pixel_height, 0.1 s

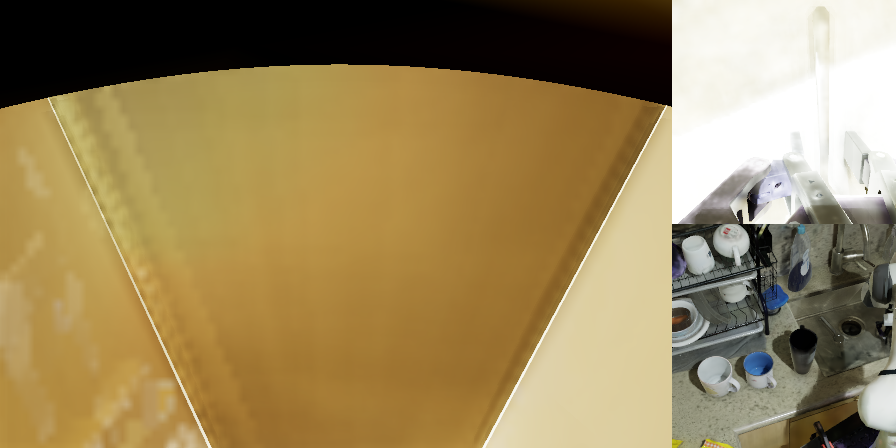R -49 1495 1259, 25 96 -7, -48 6 -88, 36. Camera 1510, 0 64 77, 100 0 0

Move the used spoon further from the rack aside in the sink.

R325297016500501501501
